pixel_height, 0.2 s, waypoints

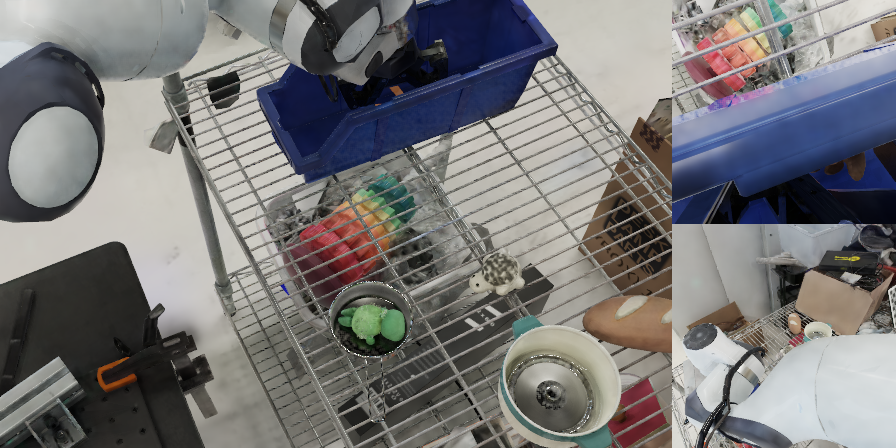R 87 876 732, 20 98 9, 97 -21 14, 68. Camera 904, 0 85 53, 100 0 0

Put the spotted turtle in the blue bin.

R399087077500500500499
